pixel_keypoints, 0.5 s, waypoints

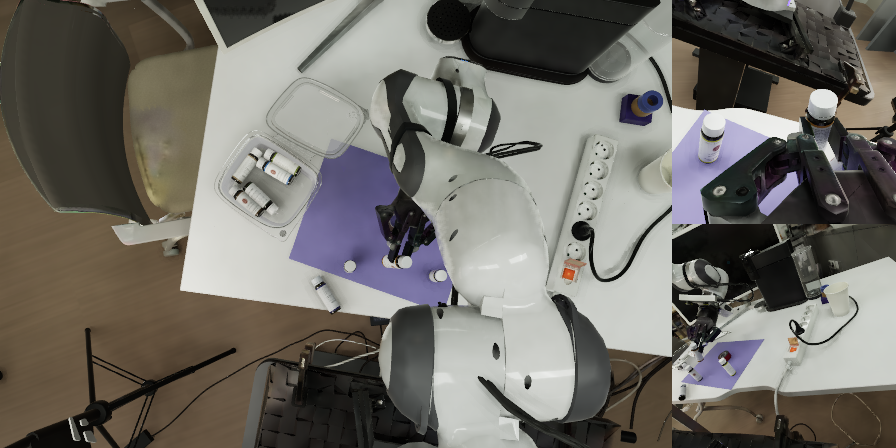R 112 56 1026, -25 89 38, -94 -12 -33, 21. Camera 1159, -1 -10 -99

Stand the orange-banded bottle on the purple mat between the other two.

R590472551569559542559552555
